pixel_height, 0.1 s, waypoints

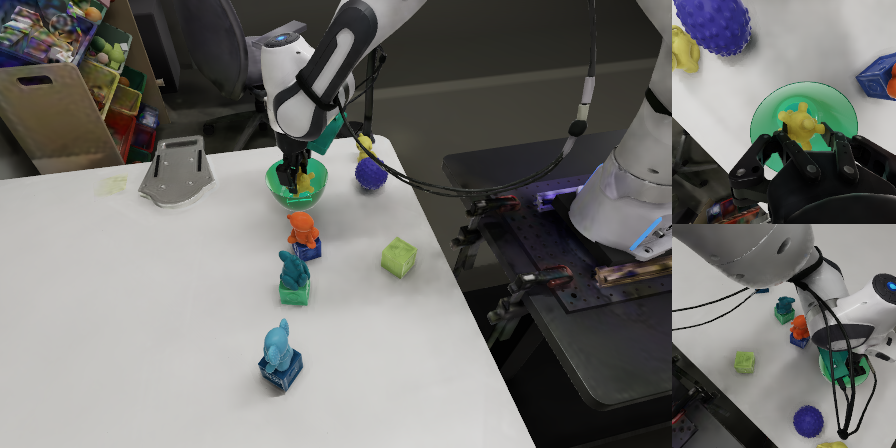R -93 658 736, 2 100 0, -35 1 -94, 57. Camera 726, 0 74 67, 100 0 0

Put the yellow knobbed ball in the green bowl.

R297187053500498500461
